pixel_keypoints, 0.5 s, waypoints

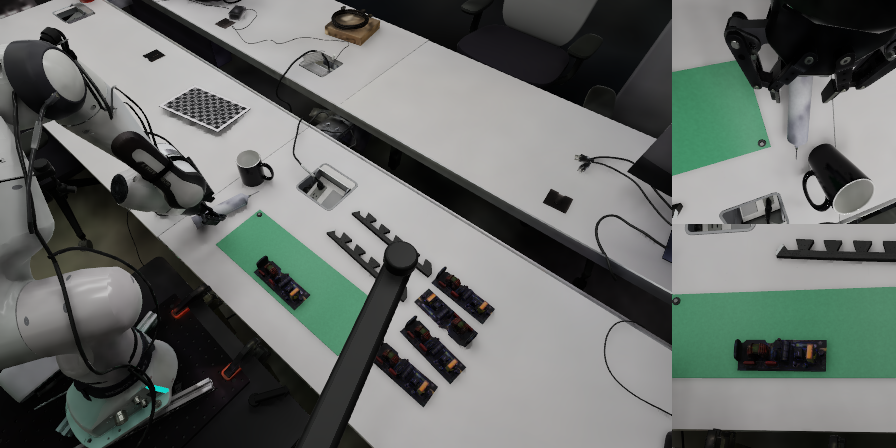R -371 -48 1174, 39 10 91, -57 -75 33, 72. Camera 977, 0 -57 -82

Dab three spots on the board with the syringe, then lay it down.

R357471509386482518382475498
